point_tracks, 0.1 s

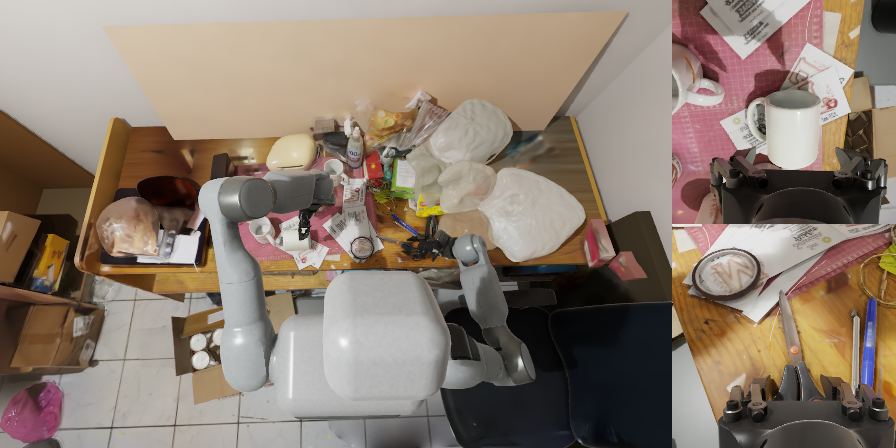R 282 88 1359, -51 4 86, 45 -84 31, 55. L -131 18 1239, -24 45 86, 4 89 -45, 88. Camera 1320, -2 -35 -94
0: (428.4, 246.4, 1.256)
1: (402.6, 253.9, 1.348)
2: (409.8, 237.9, 1.371)
10: (305.6, 213.4, 1.136)
11: (300.3, 242.4, 1.215)
12: (300.4, 215.8, 1.264)

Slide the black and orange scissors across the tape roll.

0: (427.1, 246.4, 1.261)
1: (401.4, 253.9, 1.353)
2: (408.5, 238.1, 1.376)
10: (305.7, 213.3, 1.136)
11: (300.4, 242.6, 1.215)
12: (300.4, 215.8, 1.264)
